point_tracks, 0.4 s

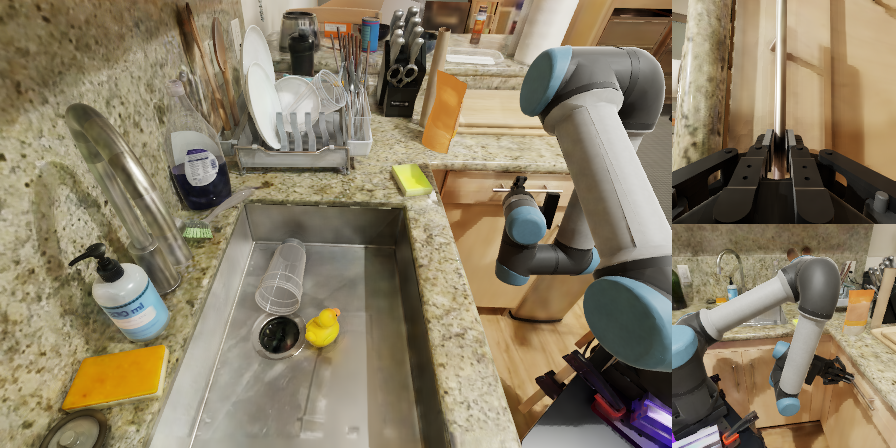R 524 -95 953, 38 -36 85, -1 92 39, 11. Camera 638, 1 -74 -67
0: (518.5, 204.2, 0.851)
1: (515.5, 186.6, 0.947)
2: (513.1, 196.6, 0.959)

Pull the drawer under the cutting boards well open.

0: (528.2, 200.7, 0.806)
1: (521.0, 193.7, 0.916)
2: (520.3, 209.9, 0.918)
